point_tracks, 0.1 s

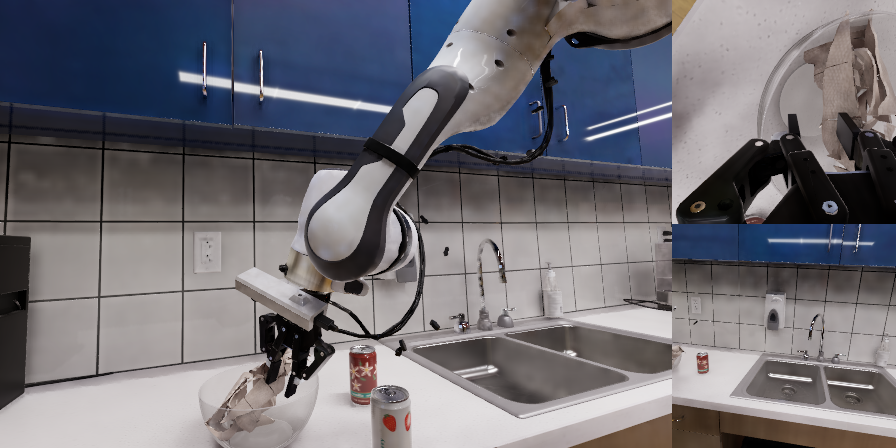R -86 252 520, -28 96 9, -83 -28 48, 36. Camera 310, -3 -100 8
0: (302.0, 311.7, 0.510)
1: (295.3, 391.2, 0.507)
2: (269.0, 373.3, 0.533)

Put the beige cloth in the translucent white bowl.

0: (302.1, 311.4, 0.510)
1: (296.5, 391.7, 0.506)
2: (268.2, 372.3, 0.535)
